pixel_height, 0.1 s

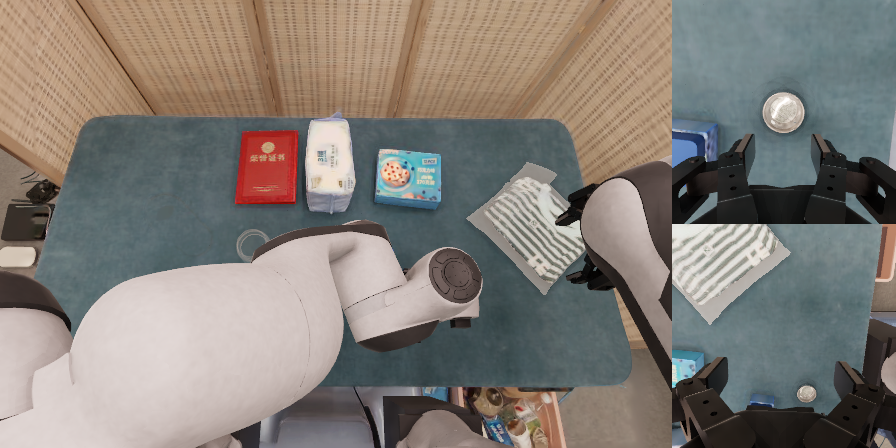R 379 545 169, -2 100 -1, -3 -1 -100, 85. L 151 754 103, 0 100 1, -3 1 -100, 46. Camera 856, 2 93 36, 100 -2 0

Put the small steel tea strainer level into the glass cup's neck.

R568250312500500500500 L406311085500499500499
